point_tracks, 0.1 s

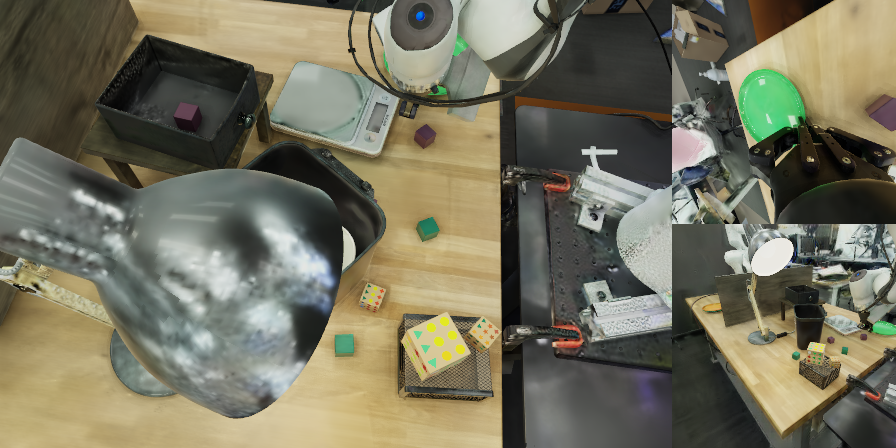R 147 -239 876, 16 -4 99, -31 95 8, 5. Camera 691, 2 -45 -90
0: (418.0, 72.4, 0.757)
1: (420.1, 83.8, 0.875)
2: (415.6, 97.2, 0.877)

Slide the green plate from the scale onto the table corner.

0: (419.3, 71.7, 0.756)
1: (421.0, 84.0, 0.873)
2: (417.1, 95.9, 0.875)
